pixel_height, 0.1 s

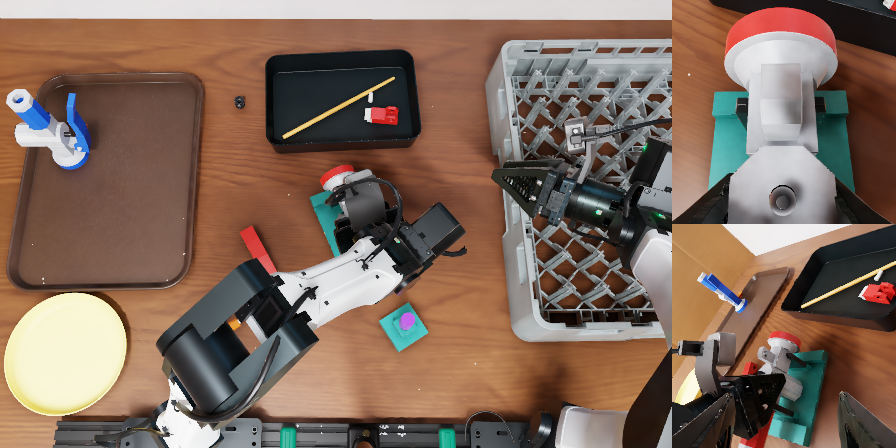R 231 704 324, -84 25 48, 50 69 52, 48. L 27 833 312, -27 69 67, 92 -1 39, 37. Camera 898, 0 94 34, 100 0 0

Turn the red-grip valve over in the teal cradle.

R507174194500500500501 L351213065498499500529
